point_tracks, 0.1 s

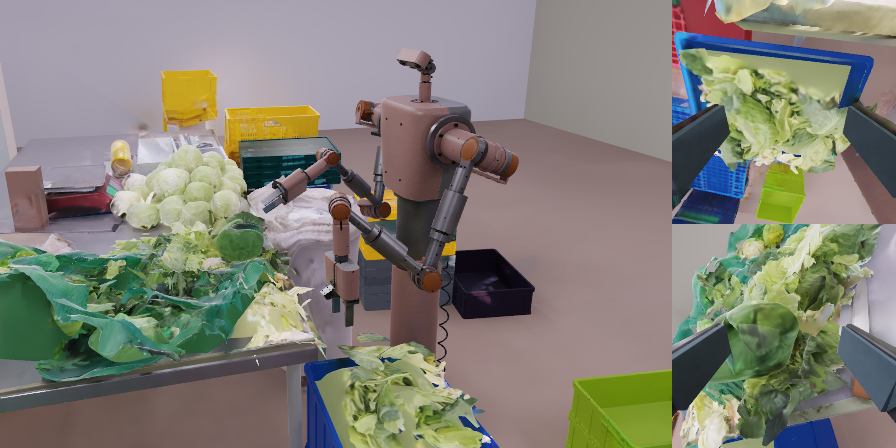R -239 -63 2030, -78 58 -23, -6 29 95, 75. L 18 243 1581, 2 95 32, -39 -29 88, 78. Camera 825, 0 -94 -34
0: (294.3, 185.7, 2.057)
1: (265.8, 201.0, 1.985)
2: (267.2, 209.9, 2.075)
10: (341.8, 273.5, 1.542)
11: (335.5, 307.2, 1.624)
12: (350.0, 322.8, 1.538)

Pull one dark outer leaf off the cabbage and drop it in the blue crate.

0: (294.2, 187.9, 2.045)
1: (265.5, 203.7, 1.974)
2: (267.6, 212.9, 2.061)
10: (341.7, 273.5, 1.542)
11: (335.4, 307.2, 1.624)
12: (350.0, 322.8, 1.538)
